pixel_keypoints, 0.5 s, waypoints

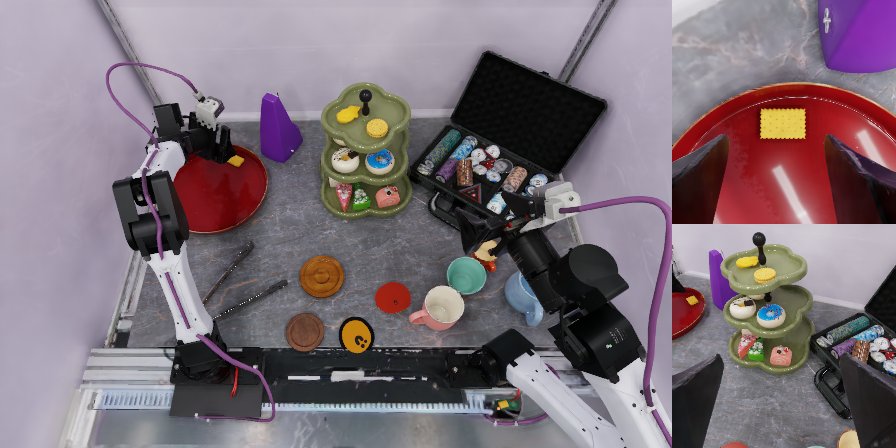R 245 -34 671, -36 -83 43, 93 -31 18, 87. L -314 -216 1129, 43 -34 84, 87 42 -27, 69. Camera 954, -3 -49 -87

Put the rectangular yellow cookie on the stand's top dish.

R688565500619484500675455500 L369412557410408553384390553
